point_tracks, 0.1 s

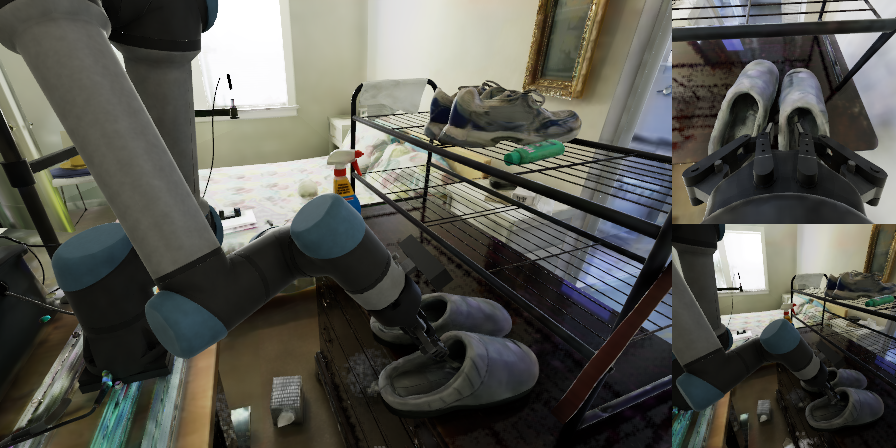R 150 183 513, 58 65 50, 26 43 -86, 34. Camera 473, -3 -89 -45
0: (393.9, 299.5, 0.453)
1: (422.9, 327.8, 0.536)
2: (440.6, 353.1, 0.489)

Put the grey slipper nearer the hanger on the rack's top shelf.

0: (397.6, 303.8, 0.457)
1: (425.9, 331.5, 0.540)
2: (443.6, 356.9, 0.493)
